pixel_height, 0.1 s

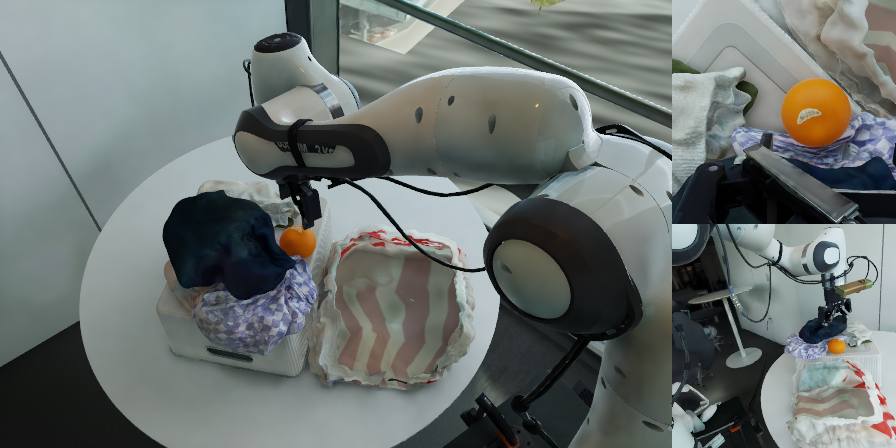R -73 692 625, 2 100 -1, 51 -2 -86, 88. Camera 969, 0 76 65, 100 0 0

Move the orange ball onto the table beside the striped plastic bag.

R292208279501493503500
